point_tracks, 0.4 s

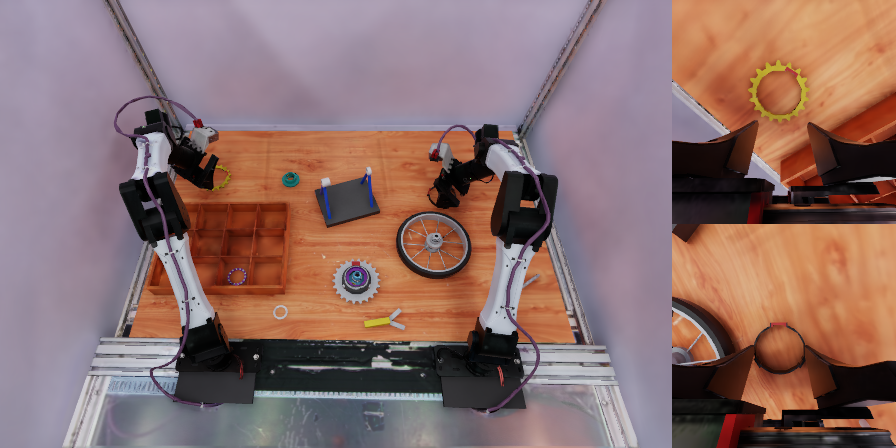R 315 -93 1116, -58 21 79, 39 -77 50, 80. L -402 -138 1128, 32 12 94, 79 51 -34, 81. Camera 936, -2 -51 -86
0: (477.4, 180.4, 1.022)
1: (437.7, 205.3, 1.091)
2: (446.3, 180.6, 1.141)
10: (172.6, 167.4, 1.015)
11: (213.3, 185.9, 1.111)
12: (190.7, 170.3, 1.145)

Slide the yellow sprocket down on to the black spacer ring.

0: (477.9, 179.4, 1.018)
1: (439.8, 199.2, 1.098)
2: (444.8, 184.3, 1.127)
10: (172.6, 167.5, 1.015)
11: (213.3, 186.0, 1.111)
12: (190.8, 170.3, 1.145)
